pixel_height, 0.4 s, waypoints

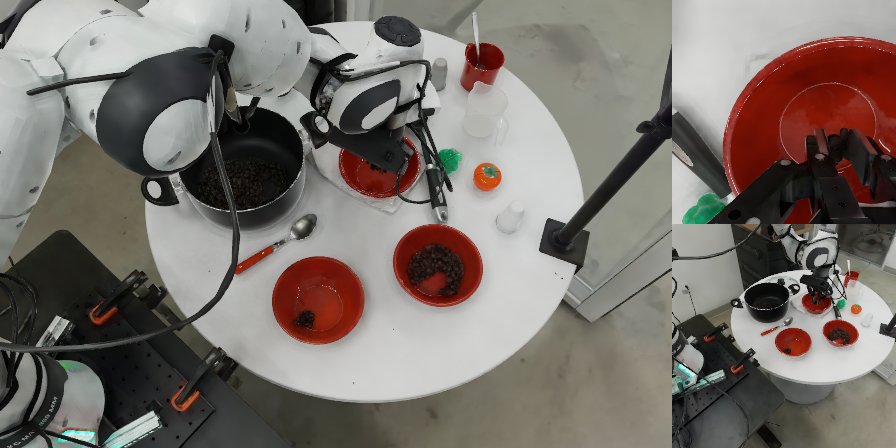R 82 886 588, -2 100 -1, -86 -1 51, 22. Camera 950, 0 89 46, 100 0 0

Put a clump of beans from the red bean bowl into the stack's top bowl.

R379165050501493498478
